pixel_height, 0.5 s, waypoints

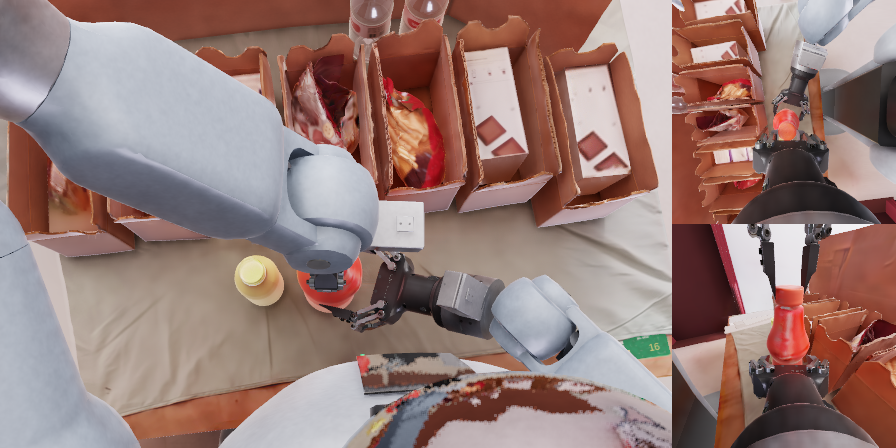R -6 1028 129, -81 53 24, 28 0 96, 85. L -9 886 130, 0 100 1, -2 1 -100, 42. Camera 1170, 0 98 19, 100 0 0

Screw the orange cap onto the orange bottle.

R331275142500501499483 L327261282500544500485
